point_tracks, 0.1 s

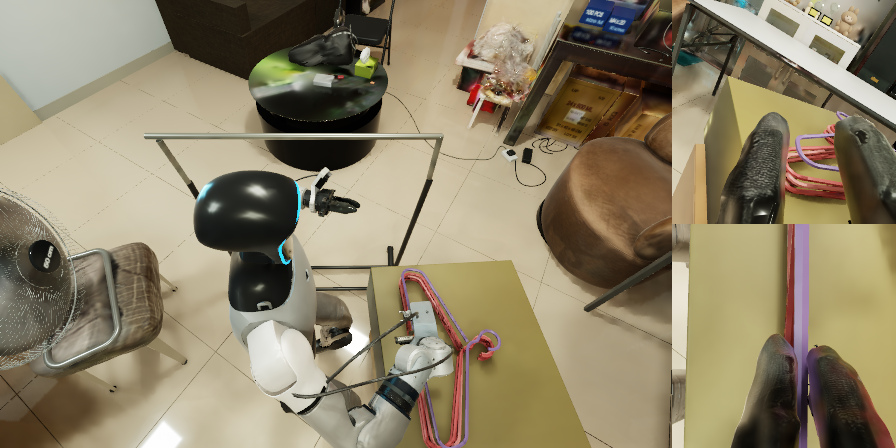R 187 263 755, 2 12 99, 99 -10 -1, 6. L 46 -43 840, 96 20 -20, -27 41 -87, 21. Camera 1584, 0 -58 -81
0: (429.4, 350.0, 0.636)
1: (410.4, 336.6, 0.756)
2: (421.5, 335.5, 0.755)
10: (310.3, 199.2, 0.864)
11: (352.0, 210.5, 0.822)
12: (355.5, 204.7, 0.858)

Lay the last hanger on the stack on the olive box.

0: (428.9, 351.2, 0.644)
1: (411.0, 337.7, 0.763)
2: (419.4, 336.9, 0.763)
10: (310.3, 199.2, 0.864)
11: (352.0, 210.6, 0.821)
12: (355.5, 204.6, 0.858)
